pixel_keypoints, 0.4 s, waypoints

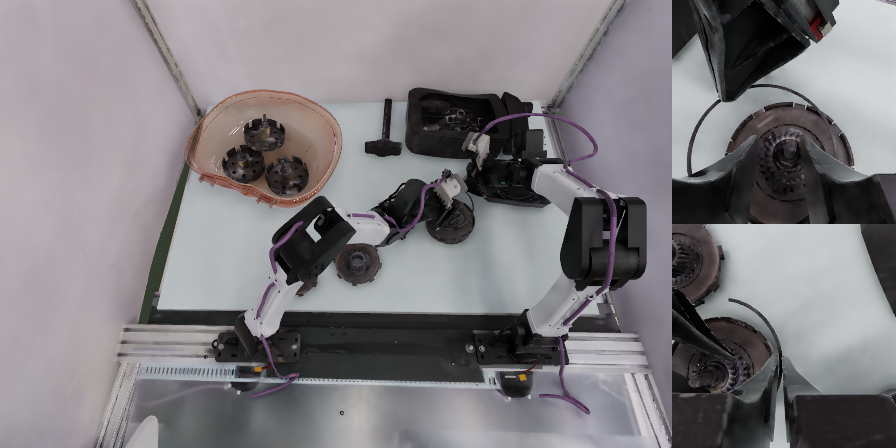R 327 -102 997, -68 -6 73, 50 -77 39, 4. L 303 -43 986, 89 -24 39, 41 80 -45, 35. Camera 950, -6 -46 -88

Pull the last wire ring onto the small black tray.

R670441497623445499626438496 L570484428614487439600457445
